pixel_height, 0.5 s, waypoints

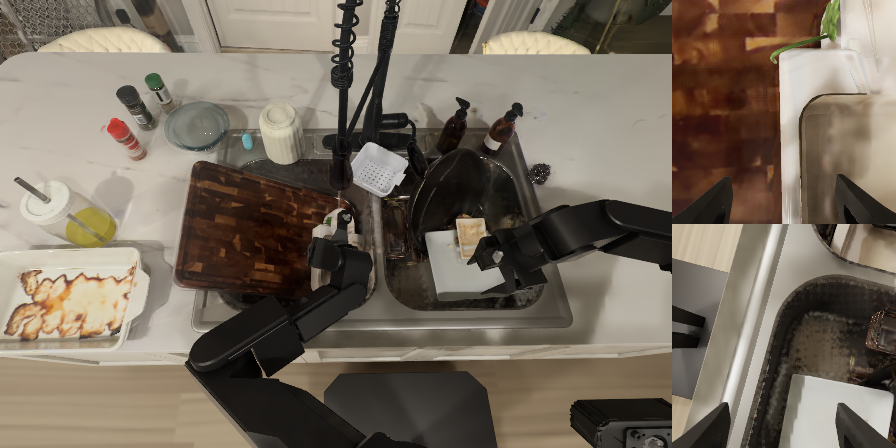R 269 613 189, -45 88 -12, -27 0 96, 56. L -32 801 310, -40 79 46, 89 46 -1, 56. Camera 950, 1 90 43, 100 -1 0

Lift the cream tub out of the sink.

R481276337500500500499 L318250131499500500501
